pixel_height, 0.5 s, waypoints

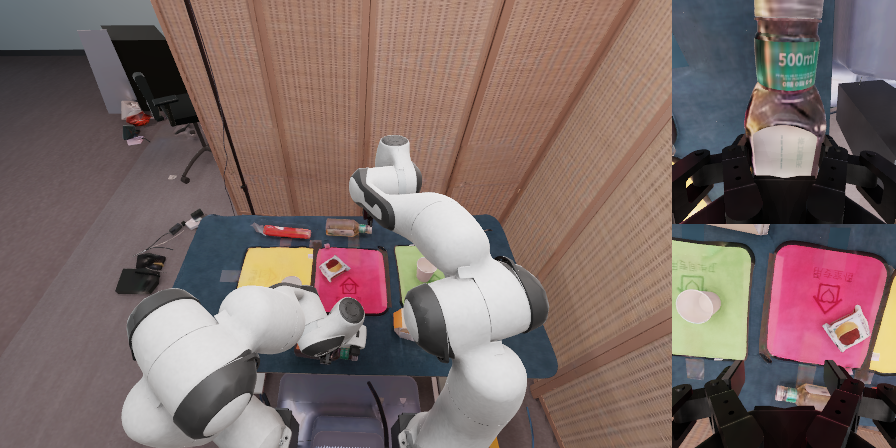R 138 815 693, -1 100 0, -99 -1 -10, 70. L -61 1051 355, -26 97 4, -14 1 -99, 50. Camera 1133, -2 76 64, 100 2 0

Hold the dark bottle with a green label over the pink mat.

R382222318500500500501 L342302150494496432461
